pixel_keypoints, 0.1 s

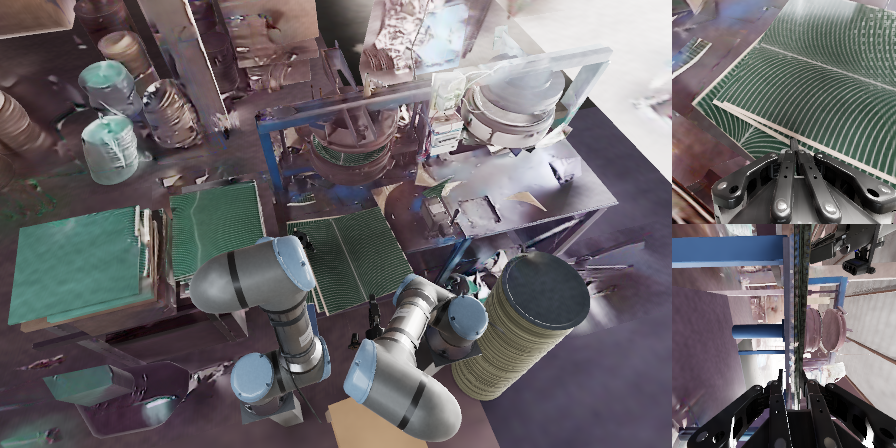R 131 274 1344, -6 -84 53, 0 -53 -85, 28. L -120 149 1393, 29 25 92, 69 61 -38, 1. Camera 1261, 0 -53 -85

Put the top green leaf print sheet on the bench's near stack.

R543666494538619491539614497 L456551500469560501468557499
